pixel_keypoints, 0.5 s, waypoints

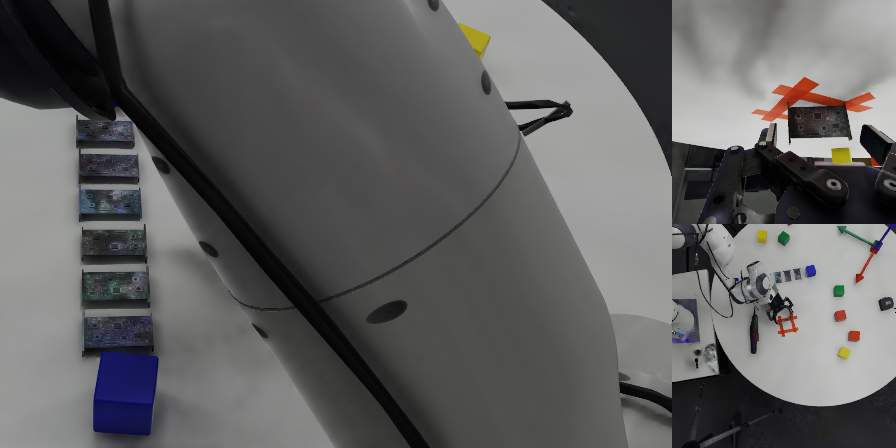R 13 -42 991, 43 21 88, -61 -65 46, 84. Camera 701, 20 -68 -71

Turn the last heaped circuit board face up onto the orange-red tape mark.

R460407509527476519493424498
